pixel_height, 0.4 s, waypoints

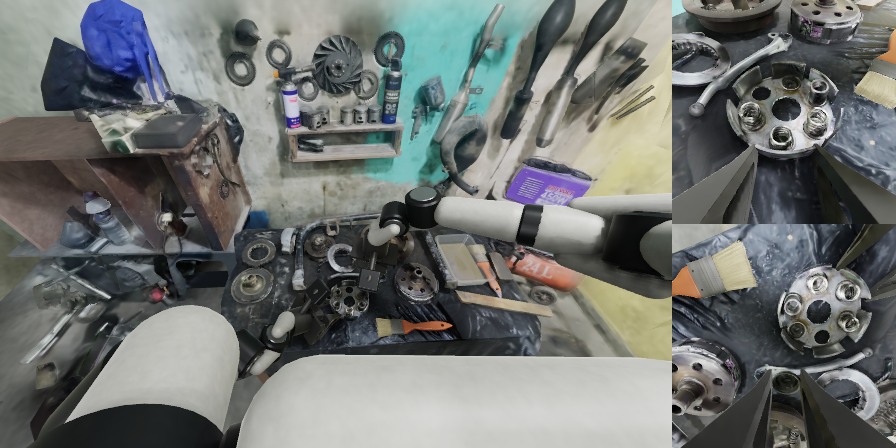R 86 539 363, -2 100 -7, -97 0 25, 23. L -11 617 309, 70 51 50, 58 0 -82, 46. Base. Camera 634, 0 70 71, 100 0 0

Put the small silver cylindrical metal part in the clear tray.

R426263108501550500494 L332310016500500500494 B500500500
